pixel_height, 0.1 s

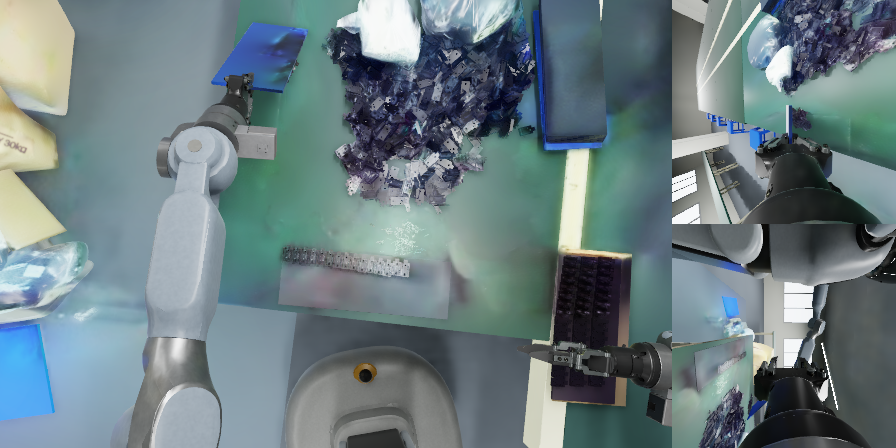R 316 791 -163, -99 0 11, 0 -100 0, 45. L -165 873 331, 8 72 69, -9 70 -71, 7. Camera 1080, 0 100 6, 100 0 0

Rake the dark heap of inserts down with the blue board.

R530352289500500500501 L252078206498500499493
